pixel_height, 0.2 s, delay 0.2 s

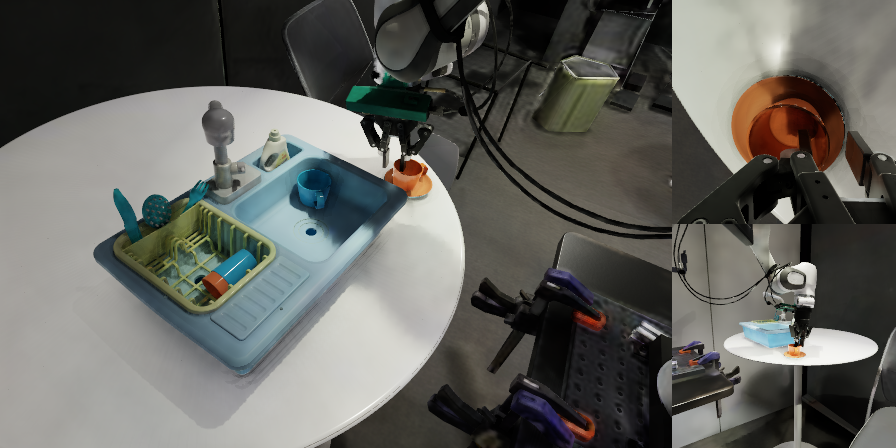R 161 477 689, 13 99 -6, -90 14 41, 28. Camera 524, 6 69 72, 100 -9 0

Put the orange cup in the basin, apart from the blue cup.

R394163046500500500501
